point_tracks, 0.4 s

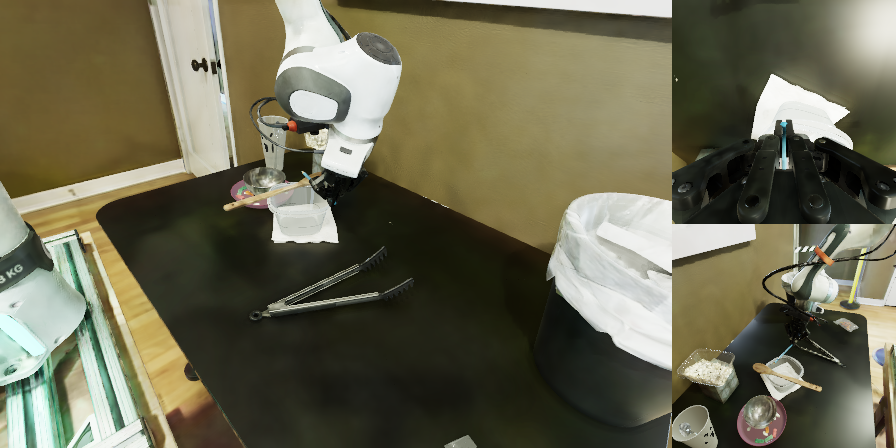R -7 -53 729, -20 54 82, -87 29 -40, 7. Camera 500, 6 -83 -56
0: (344.4, 162.4, 0.631)
1: (337.9, 198.4, 0.734)
2: (327.3, 201.6, 0.723)

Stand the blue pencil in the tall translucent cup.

0: (319.6, 93.0, 0.657)
1: (318.9, 134.0, 0.765)
2: (313.4, 138.7, 0.756)
